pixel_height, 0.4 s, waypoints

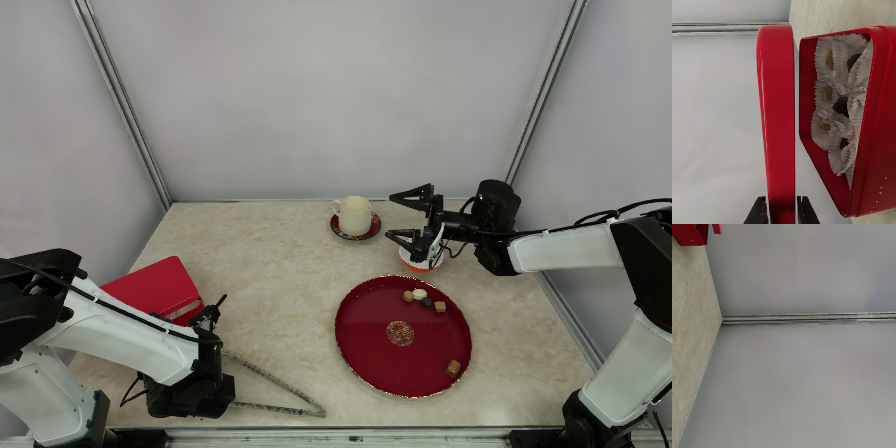R 117 415 516, -97 0 25, -1 -100 0, 90. L -348 534 349, -55 19 82, 12 98 -15, 15. Camera 666, 0 64 77, 100 1 0

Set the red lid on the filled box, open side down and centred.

R394217251500500500501 L151308134496501496485
